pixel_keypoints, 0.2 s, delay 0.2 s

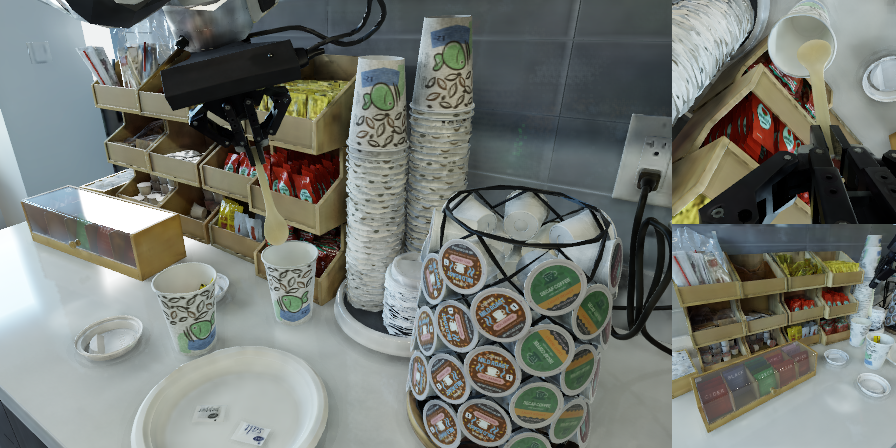R -110 -95 633, 14 67 73, -96 27 -6, 10. Camera 448, -1 -91 -41

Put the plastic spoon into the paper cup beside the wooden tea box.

R408343582440441570427447571
